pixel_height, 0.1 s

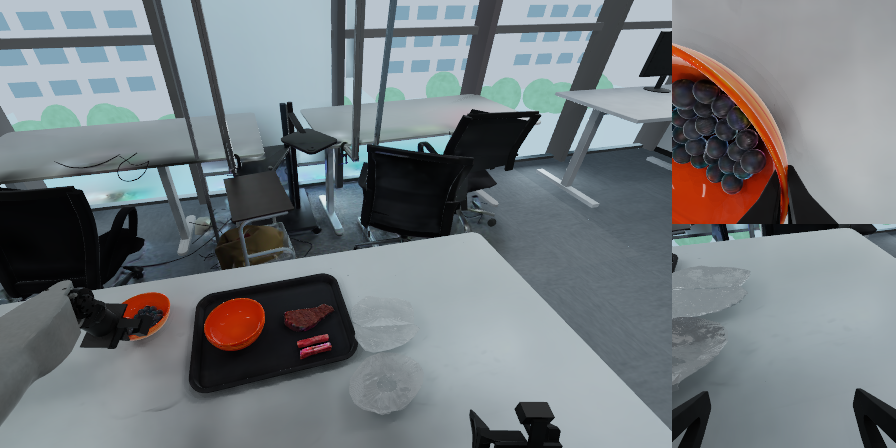R 294 636 287, -1 38 92, 100 3 0, 89. L -531 714 513, 2 95 30, -2 30 -95, 4. Base. Camera 775, 0 58 81, 100 0 0

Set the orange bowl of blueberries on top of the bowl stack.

R498417139500500500500 L119326107500500500496 B500500500
